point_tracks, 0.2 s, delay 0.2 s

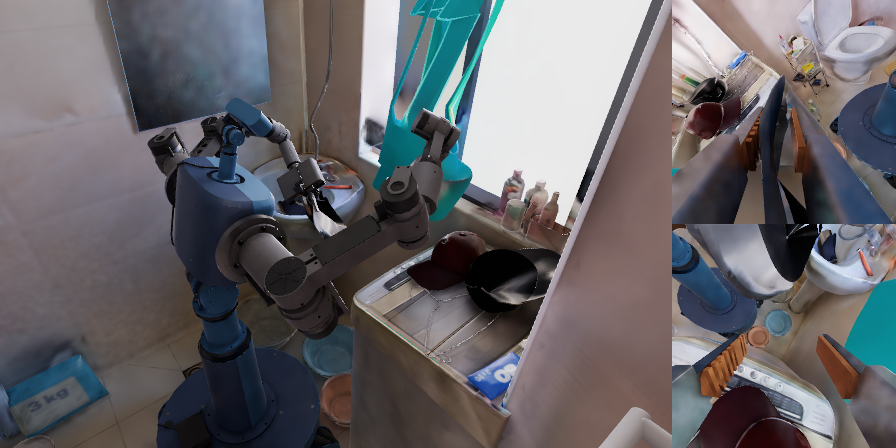R 161 -57 1179, -37 49 79, 42 -66 62, 55. L -70 -42 1235, 38 85 -36, -83 48 28, 17. Camera 1640, 0 -83 -56
0: (412.5, 180.6, 1.085)
1: (386.7, 212.7, 1.156)
2: (395.4, 196.4, 1.202)
10: (299.5, 178.3, 1.278)
11: (308.1, 213.2, 1.240)
12: (317.8, 207.3, 1.230)

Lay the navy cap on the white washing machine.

0: (401.0, 175.4, 1.122)
1: (371.6, 200.3, 1.200)
2: (388.4, 191.8, 1.241)
10: (308.0, 186.4, 1.214)
11: (317.5, 223.9, 1.184)
12: (321.5, 220.9, 1.171)
